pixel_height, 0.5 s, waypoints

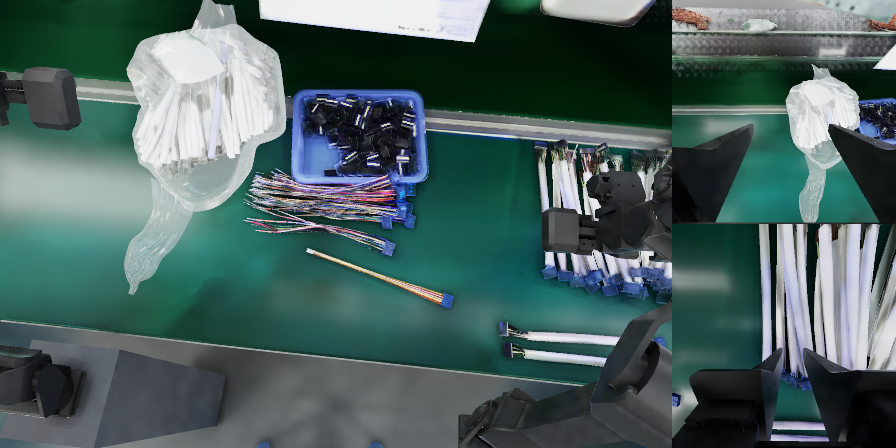R 386 691 234, -1 98 19, 100 3 -9, 23. L -369 467 365, 10 67 74, 99 -1 -12, 86. Camera 738, 0 93 36, 100 0 0

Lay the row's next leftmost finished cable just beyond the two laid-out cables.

R555197047516500496500 L034082271500500500501
